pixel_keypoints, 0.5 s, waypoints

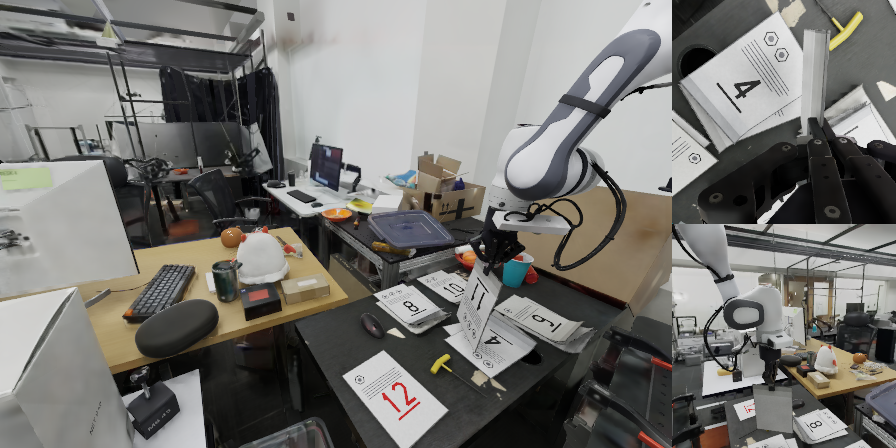R 388 118 690, -6 93 36, -99 -9 7, 3. Camera 615, 0 -93 -36

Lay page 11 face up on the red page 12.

R607518433599587441593582452
